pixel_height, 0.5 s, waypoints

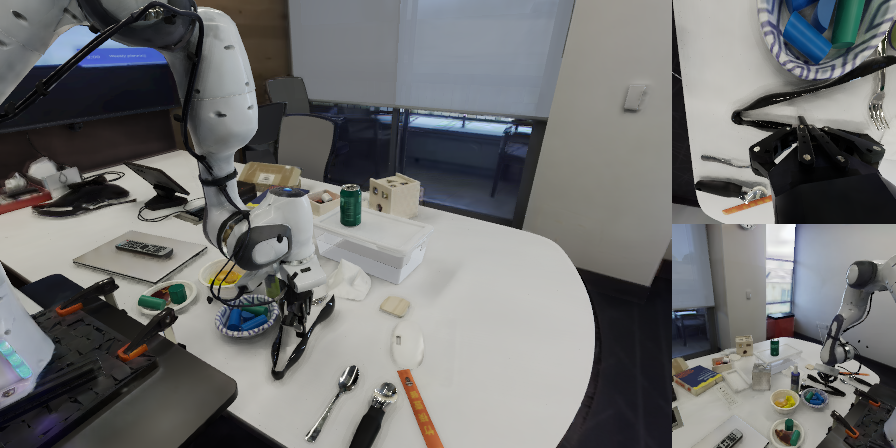R -89 587 652, 1 100 0, 29 0 96, 0. Camera 614, -1 43 90, 100 2 0

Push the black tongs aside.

R290345017500500502501
